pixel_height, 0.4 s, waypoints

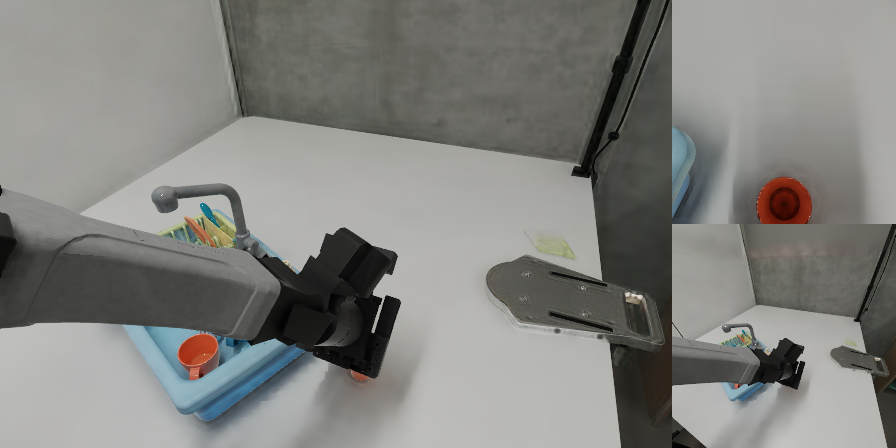R 2 486 361, 27 77 58, 90 1 -44, 65. Camera 565, -2 58 82, 100 4 0

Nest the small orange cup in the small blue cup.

R361354050500501500501
